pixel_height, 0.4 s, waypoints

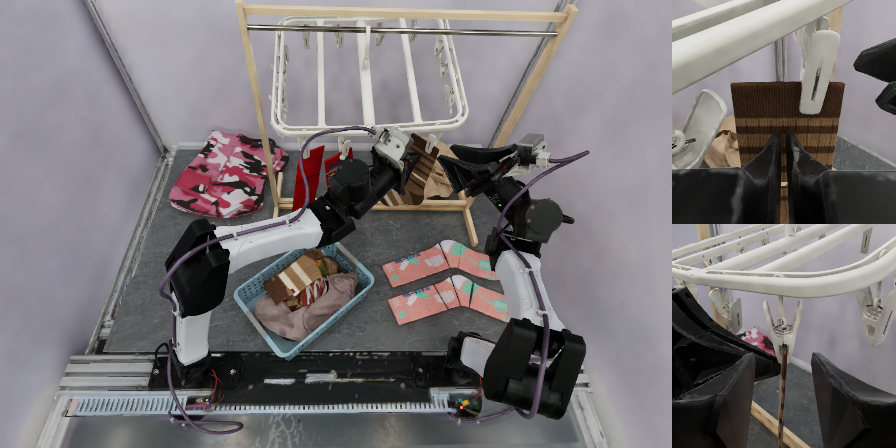R 239 489 515, -65 -39 65, 71 1 71, 40. L 179 531 549, 70 -21 68, 70 0 -72, 3. Camera 891, 2 82 57, 100 -2 0

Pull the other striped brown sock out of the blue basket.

R452154401499500500501 L415156360500500500513
